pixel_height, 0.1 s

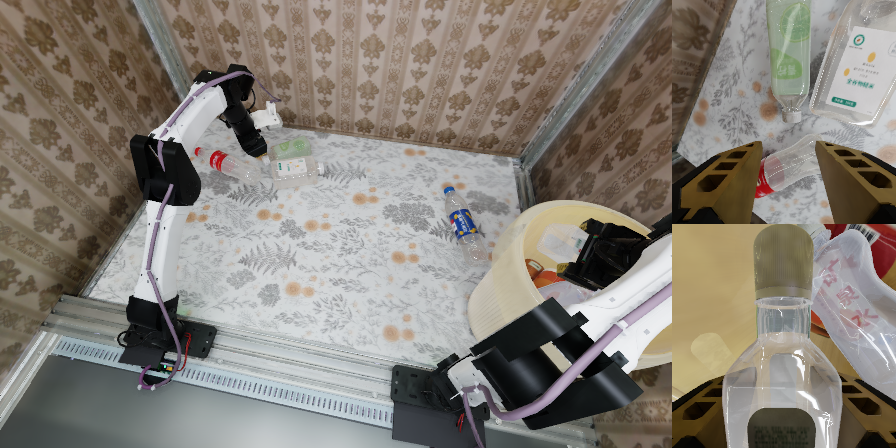R 432 503 258, 1 86 51, -46 46 -76, 54. L -234 644 689, 13 96 25, 45 17 -88, 54. Camera 751, 0 84 54, 100 0 0

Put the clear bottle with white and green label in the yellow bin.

R570258230496504498465 L257144107500500500499
